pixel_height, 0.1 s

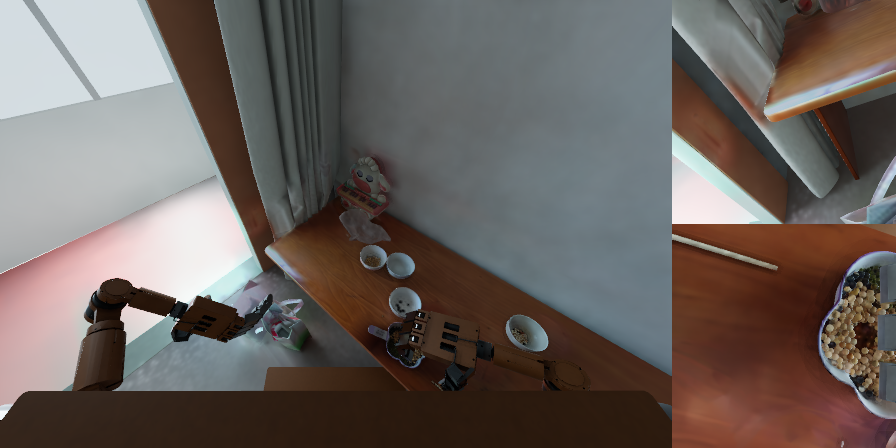R 298 790 146, 36 87 -34, 8 -39 -92, 81, tips -132 -42 140, -184 -133 126, -163 -164 124, -135 -189 112. L -394 768 357, -31 26 91, 95 1 32, 121, tips -131 38 143, -217 178 106, -192 209 105, -162 233 93. Base. Camera 880, 0 73 68, 100 0 0

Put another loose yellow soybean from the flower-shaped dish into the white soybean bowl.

R435370087500500500499t500500500i500500500m500500500r500500499 L223298112i501500501m501499501r501499501 B500500500
